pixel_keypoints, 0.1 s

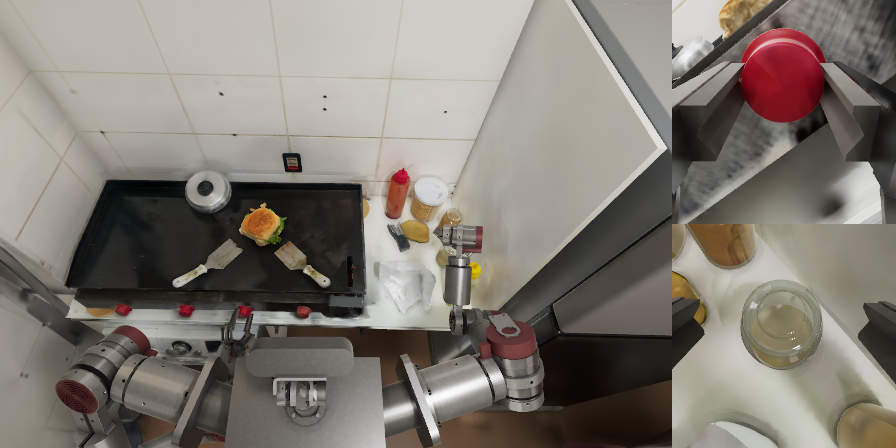R 448 71 1404, 36 11 93, 75 56 -36, 82. L -319 311 1277, 15 -81 57, 78 45 43, 41. Camera 1383, 1 -55 -84

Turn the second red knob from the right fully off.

R616522488605513490631539487 L397686500411636494406633506
